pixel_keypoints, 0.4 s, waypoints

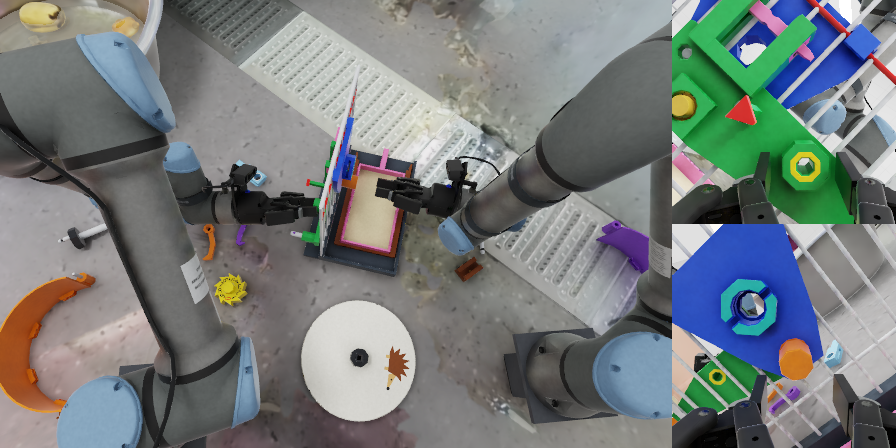R 101 -83 922, -97 -22 5, 15 -48 86, 47. L -45 -37 870, 99 -1 -16, -15 41 -90, 46. Camera 973, 3 -34 -94

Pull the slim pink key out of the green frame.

R595462500543455500545437500 L397447453449469469455436443
